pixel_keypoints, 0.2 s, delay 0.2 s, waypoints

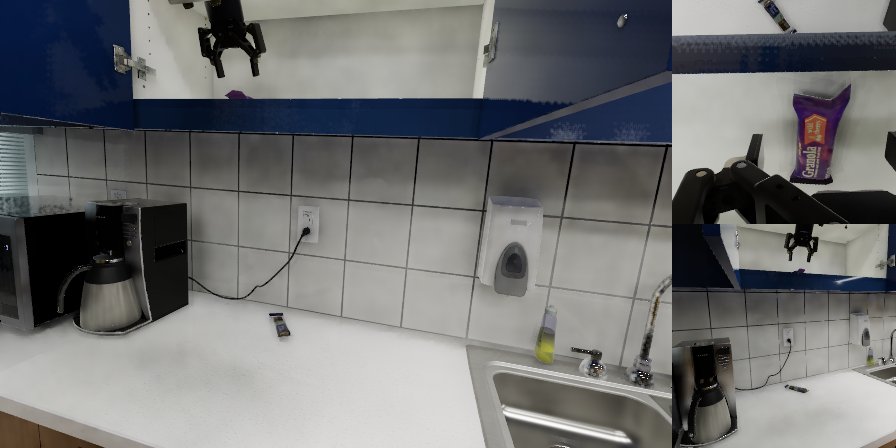R -227 -343 768, 7 85 52, -96 -9 27, 87. Camera 498, 6 -99 -16

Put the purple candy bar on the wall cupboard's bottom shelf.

R364143369400244378359246378
